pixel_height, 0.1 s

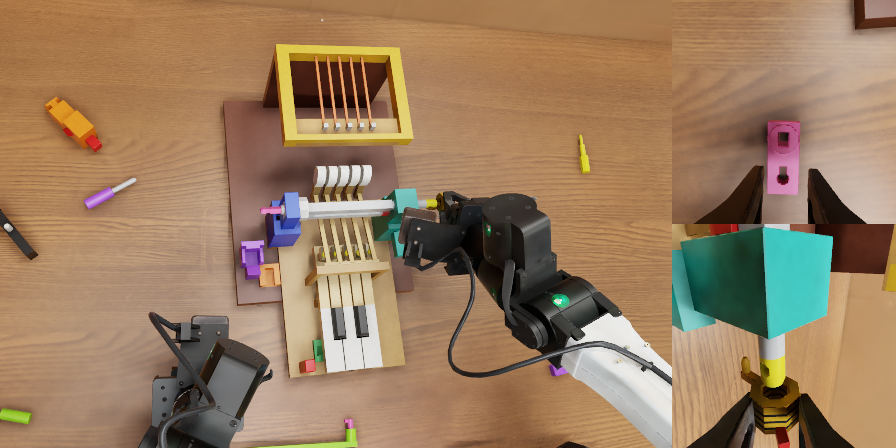R 326 716 252, -10 69 72, -6 -72 69, 24. L 8 800 25, -2 93 37, 100 1 4, 23. Camera 860, 22 93 28, 97 -23 0

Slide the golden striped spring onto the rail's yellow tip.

R447207144500499500476 L200378060500500500499
